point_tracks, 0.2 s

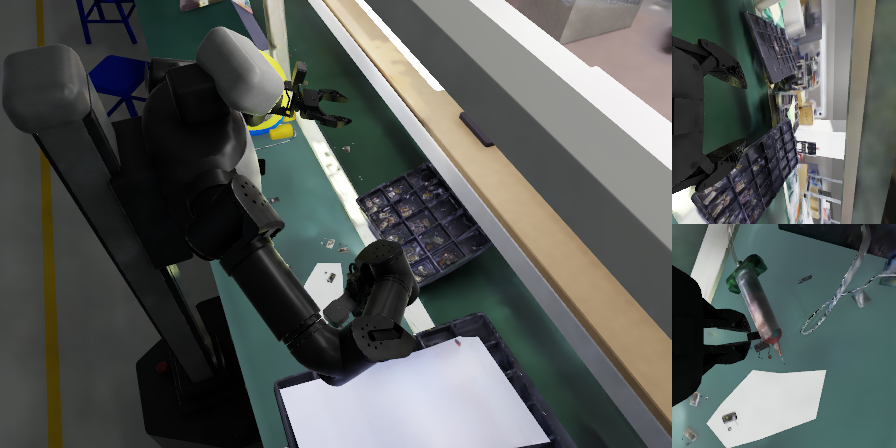R 76 266 1278, 1 62 78, -70 -55 45, 16. L 50 -352 1502, 96 9 26, 9 79 -61, 92. Camera 1175, 0 -63 -78
0: (366.5, 301.5, 1.184)
1: (369.5, 328.4, 1.270)
2: (359.6, 319.6, 1.286)
10: (314.6, 105.4, 1.471)
11: (354.0, 123.3, 1.468)
12: (350.2, 100.0, 1.536)

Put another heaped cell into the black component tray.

0: (366.1, 301.9, 1.184)
1: (367.9, 327.7, 1.272)
2: (360.4, 321.1, 1.284)
